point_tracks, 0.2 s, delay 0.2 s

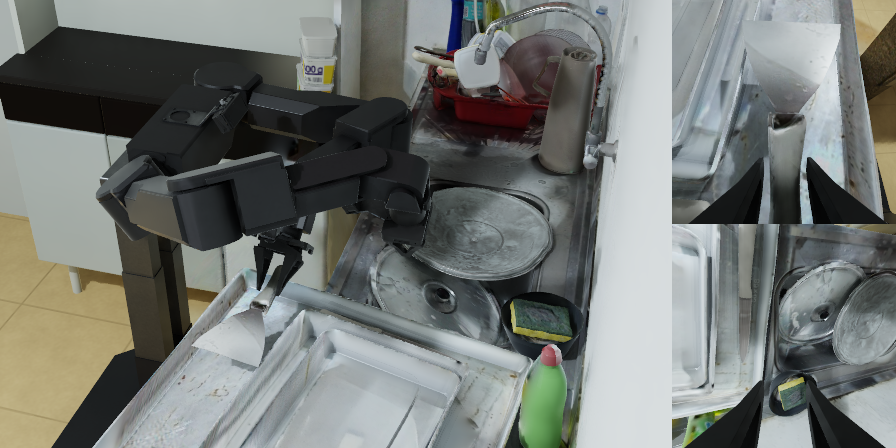R 118 31 1541, 7 57 82, 24 -81 54, 33. L -117 110 1640, -28 95 -11, -94 -25 22, 33. Base. Camera 1181, 0 -81 -58
0: (407.5, 200.2, 1.442)
1: (404.6, 256.3, 1.526)
2: (410.8, 230.1, 1.555)
10: (289.1, 221.7, 1.654)
11: (255.7, 282.8, 1.646)
12: (283.4, 290.7, 1.635)
base: (0.000, 0.000, 0.000)

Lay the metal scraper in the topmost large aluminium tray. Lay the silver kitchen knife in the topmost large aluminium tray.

0: (407.5, 200.2, 1.442)
1: (404.4, 256.7, 1.526)
2: (410.9, 229.9, 1.555)
10: (286.5, 225.4, 1.648)
11: (260.0, 288.6, 1.636)
12: (270.5, 291.9, 1.632)
